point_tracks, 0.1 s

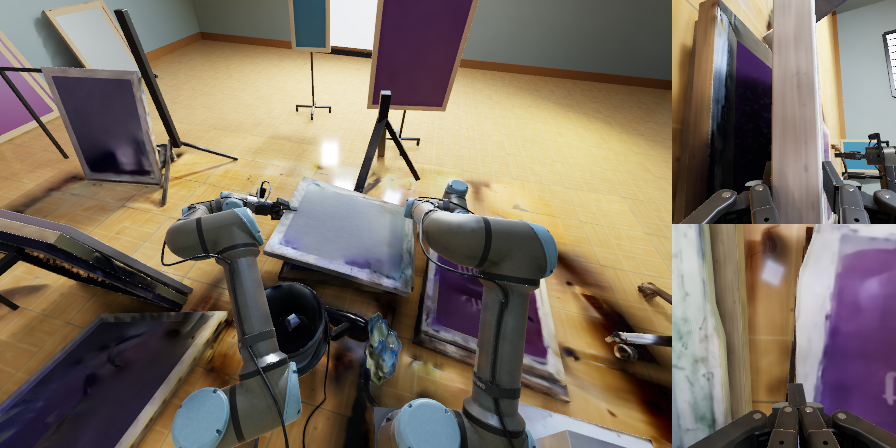R 432 83 1262, -2 69 72, 97 18 -15, 0. L -199 -56 1336, 92 14 38, 38 -58 -72, 43. Camera 1099, 2 -70 -72
0: (441.9, 224.0, 1.175)
1: (431.8, 242.4, 1.263)
2: (436.5, 243.3, 1.260)
10: (267.5, 208.0, 1.290)
11: (295.3, 207.9, 1.313)
12: (291.5, 216.2, 1.358)

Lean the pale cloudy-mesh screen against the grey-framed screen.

0: (441.8, 224.0, 1.175)
1: (431.7, 242.4, 1.263)
2: (436.4, 243.3, 1.260)
10: (266.1, 204.8, 1.275)
11: (293.1, 207.4, 1.312)
12: (291.6, 210.6, 1.330)
